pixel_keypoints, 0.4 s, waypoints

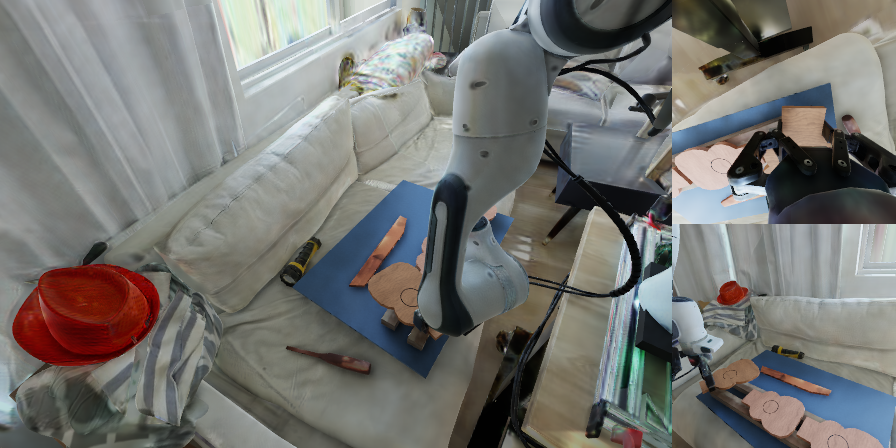R 244 243 762, 7 73 68, -84 41 -35, 67. Camera 856, -7 -73 -68

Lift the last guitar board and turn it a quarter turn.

R584618493587657473569658516
